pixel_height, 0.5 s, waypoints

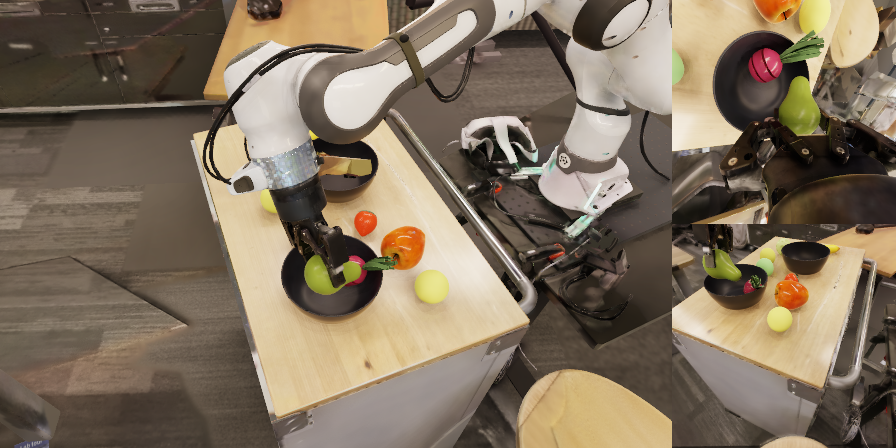R -14 620 429, 28 89 -37, 55 -46 -69, 64. Camera 728, 0 76 65, 100 0 0

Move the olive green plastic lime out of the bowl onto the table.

R381182161532548506460
